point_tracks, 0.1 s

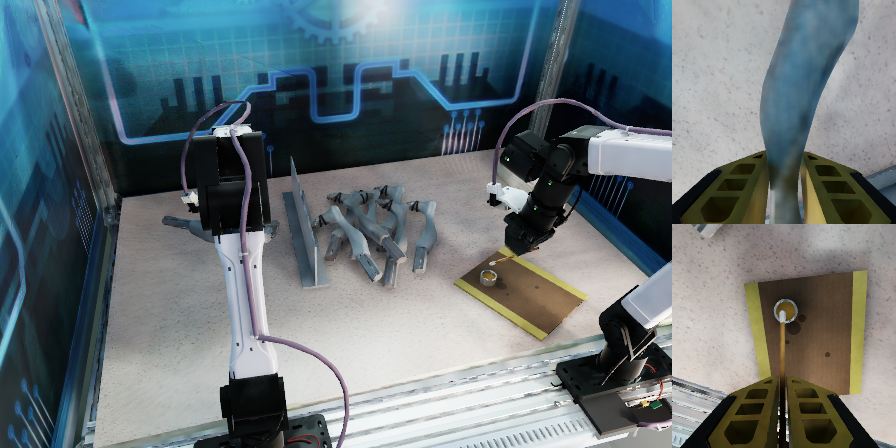R 344 49 978, -13 68 72, 80 -36 48, 3. L -211 28 1077, -17 72 67, 22 -64 74, 19. Camera 751, 1 -80 -60
0: (544.7, 204.7, 0.891)
1: (514.5, 252.4, 0.972)
2: (522.2, 247.8, 0.983)
10: (237.0, 193.9, 0.996)
11: (237.7, 231.6, 1.092)
12: (231.0, 244.0, 1.063)

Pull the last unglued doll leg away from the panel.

0: (544.7, 204.7, 0.891)
1: (515.0, 252.1, 0.973)
2: (521.7, 248.0, 0.982)
10: (242.1, 203.7, 0.970)
11: (235.1, 245.3, 1.054)
12: (235.7, 252.4, 1.040)
